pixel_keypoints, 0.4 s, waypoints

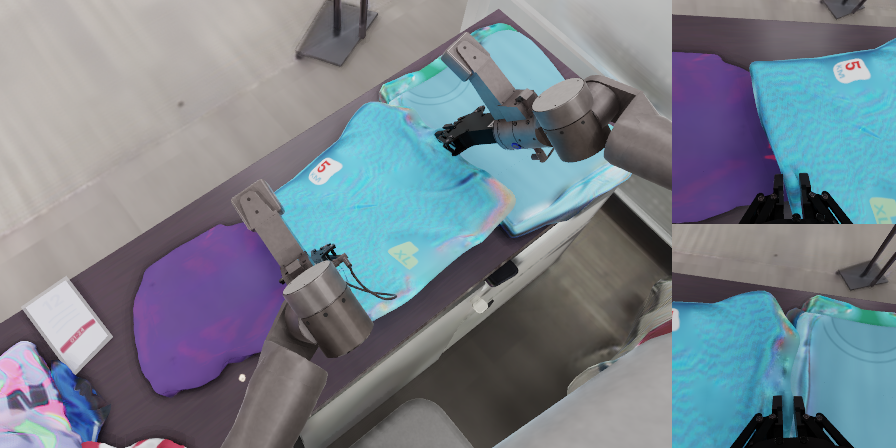R 172 -143 992, -45 -6 89, 70 -65 31, 10. L -38 52 902, -8 -16 98, 82 -57 -2, 15. Camera 943, 0 -43 -90

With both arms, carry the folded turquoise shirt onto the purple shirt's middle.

R659347488602361490610350487 L475582488478542489466555489
